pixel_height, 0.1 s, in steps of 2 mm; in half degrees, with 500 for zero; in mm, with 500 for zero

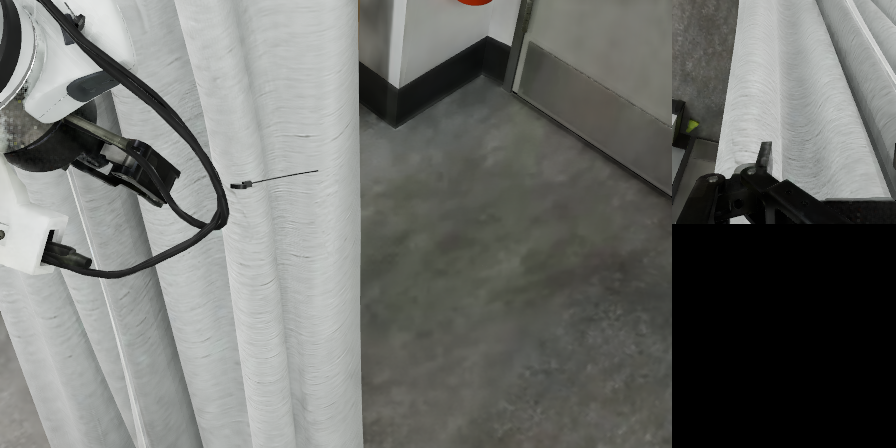R -183 505 464, 15 91 39, -91 -2 42, 88. Camera 1814, 0 77 63, 100 0 0

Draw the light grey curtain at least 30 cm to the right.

R129164666518495494500
